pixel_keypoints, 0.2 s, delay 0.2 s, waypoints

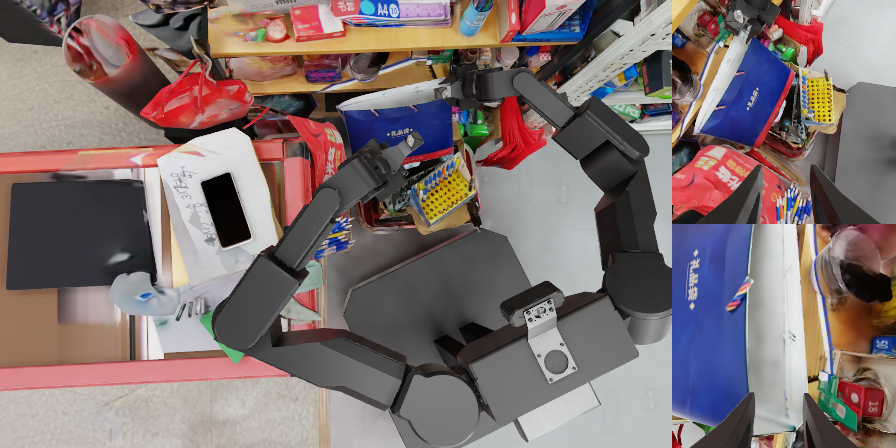R 275 -341 1277, -50 -16 85, -15 -95 -27, 29. L 116 -121 991, 46 -27 85, 59 81 -6, 29. Camera 1654, 0 -8 -100

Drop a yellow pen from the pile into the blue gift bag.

R635301503602323503599290502 L534425500566426499550392500
